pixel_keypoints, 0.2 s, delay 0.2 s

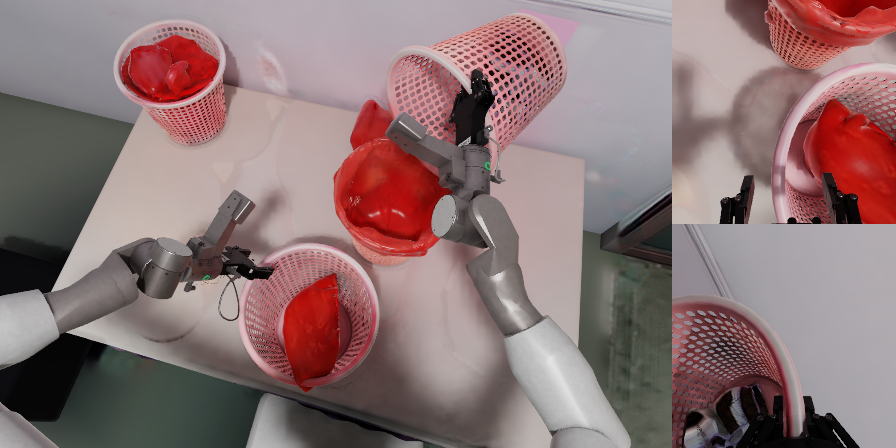R 230 -242 802, 13 -93 36, 40 -28 -87, 18. L -167 81 1000, 45 5 89, 77 49 -42, 64. Camera 1256, 0 -39 -92

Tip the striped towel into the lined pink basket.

R618398513618308496624299515 L383559500436574499407541501
